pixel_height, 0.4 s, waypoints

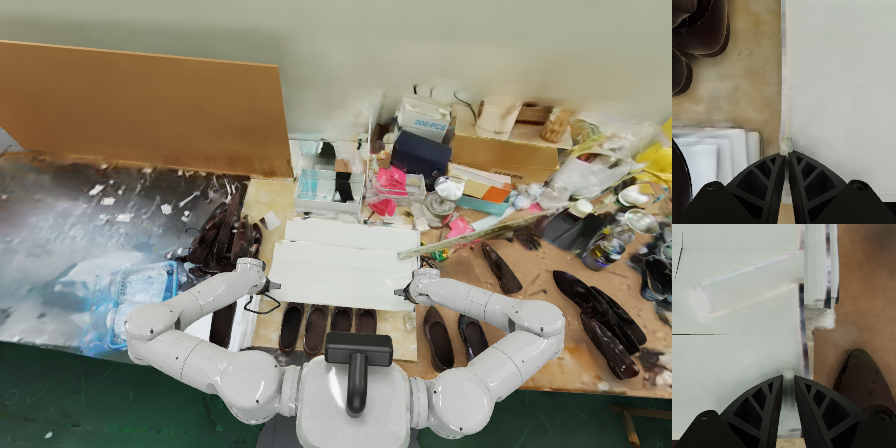R 288 1234 454, 2 97 23, 100 0 -8, 8. L -256 1235 492, 2 97 23, 100 0 -8, 8. Camera 1347, 1 84 53, 100 -1 0

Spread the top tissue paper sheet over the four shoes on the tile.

R411305115500500501492 L263295113501500500492
